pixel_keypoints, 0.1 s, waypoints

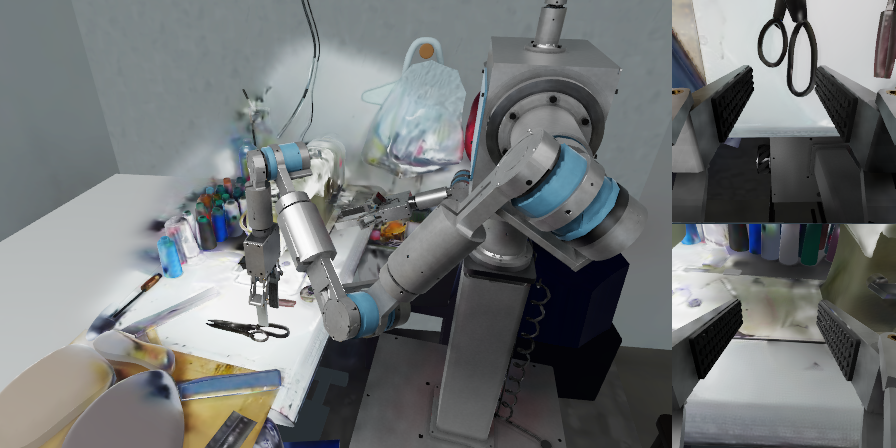R 17 -14 1312, -88 20 42, 26 -54 80, 60. L -148 195 976, -2 84 55, 27 -52 81, 49. Camera 754, -1 -86 -52

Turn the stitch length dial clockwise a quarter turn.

R543480499501505496509482502 L429566501437616498426644503
